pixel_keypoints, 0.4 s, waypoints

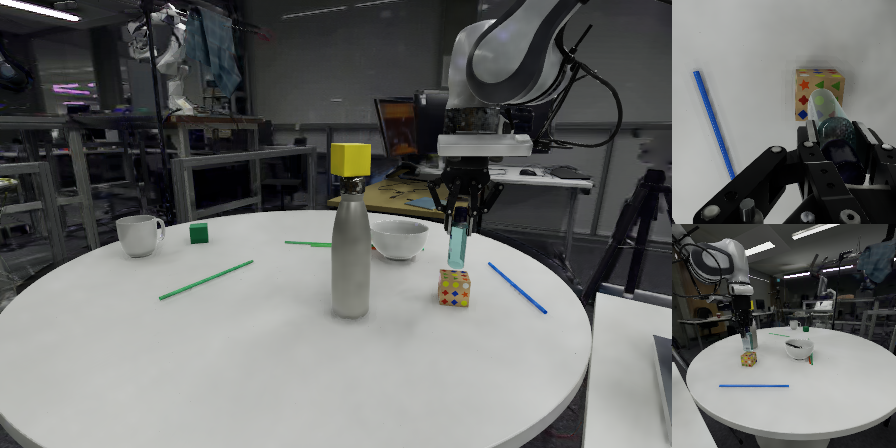R 232 8 676, -1 97 25, -98 -6 19, 30. Camera 328, 1 -97 -26

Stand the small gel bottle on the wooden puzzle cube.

R626421505626516509615515500
